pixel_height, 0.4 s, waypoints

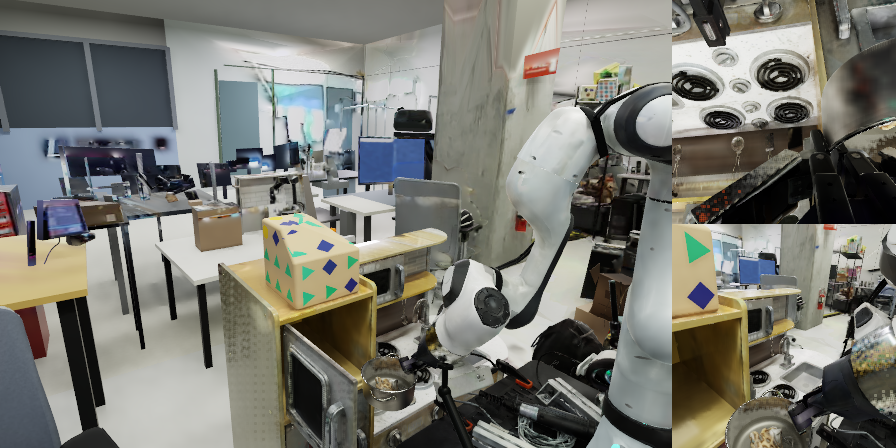R 178 571 799, -27 77 58, -91 0 -42, 7. Camera 853, 0 26 97, 100 0 0

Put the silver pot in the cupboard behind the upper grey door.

R375370279501509499493
